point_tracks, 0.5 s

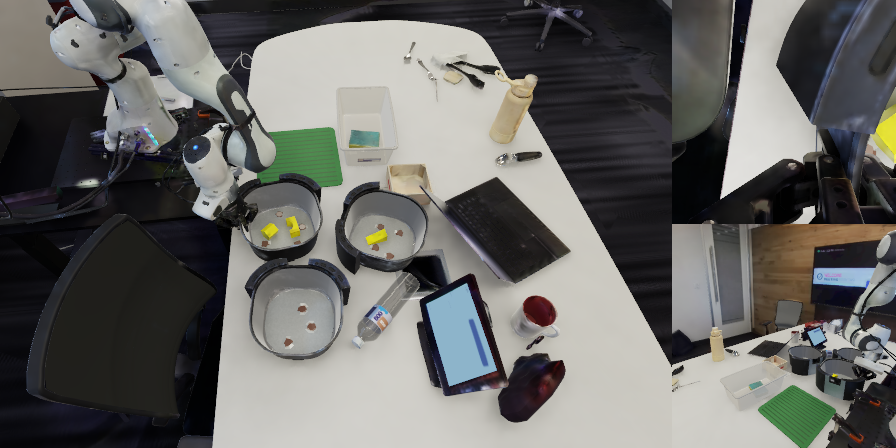R -273 11 1228, 13 53 84, 96 -29 3, 6. Camera 1120, 0 -55 -83
0: (230.7, 204.6, 1.128)
1: (240.4, 228.9, 1.228)
2: (248.7, 226.4, 1.229)

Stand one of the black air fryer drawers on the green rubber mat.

0: (229.9, 199.1, 1.113)
1: (242.1, 222.9, 1.215)
2: (248.7, 220.9, 1.214)
